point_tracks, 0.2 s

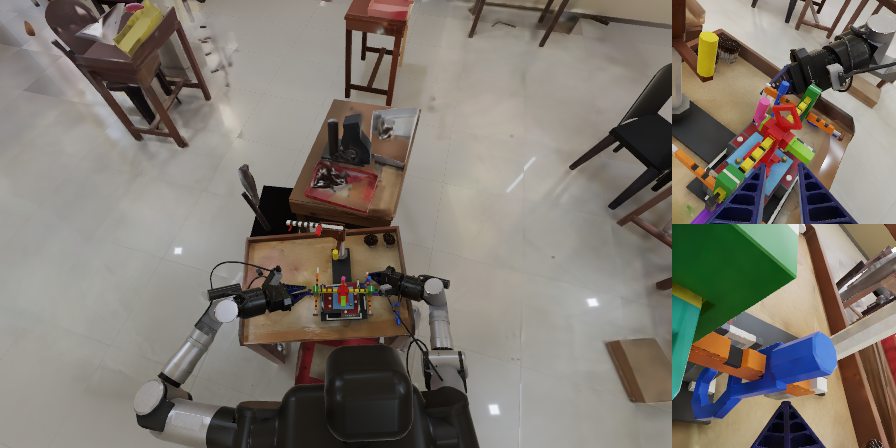R 137 212 1310, -85 -14 51, 1 -97 -24, 0. L -106 228 1088, 85 -15 51, 51 49 -70, 22. Camera 1338, -2 -50 -87
0: (396.1, 281.6, 1.249)
1: (368.7, 277.2, 1.312)
2: (368.9, 272.8, 1.307)
10: (272.5, 299.2, 1.028)
11: (308.2, 293.8, 1.073)
12: (302.8, 285.9, 1.103)

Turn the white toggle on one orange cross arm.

0: (397.1, 278.0, 1.255)
1: (369.7, 274.1, 1.318)
2: (369.8, 269.7, 1.313)
10: (272.4, 299.2, 1.028)
11: (308.1, 293.8, 1.073)
12: (302.7, 285.9, 1.103)
